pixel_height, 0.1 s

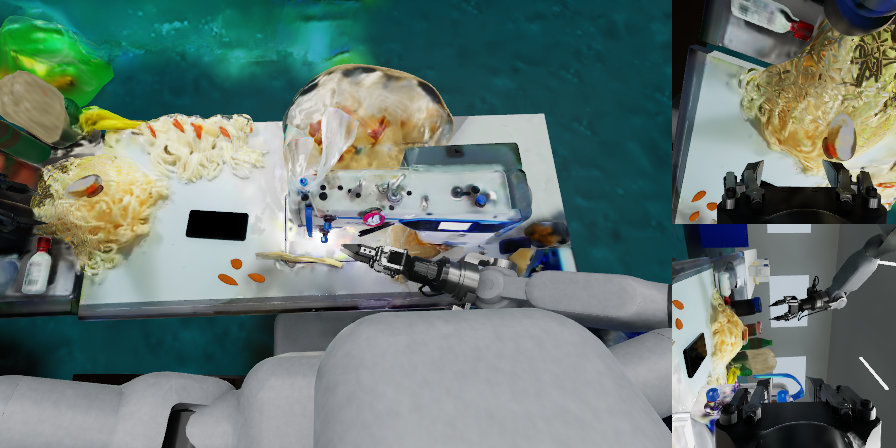R 21 726 164, -96 -5 27, 5 -100 0, 37. L -590 735 249, 32 94 13, -37 0 93, 64. Camera 945, 0 96 28, 100 0 0

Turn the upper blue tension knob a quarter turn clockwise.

R354254222499500500508 L039208211500500500501
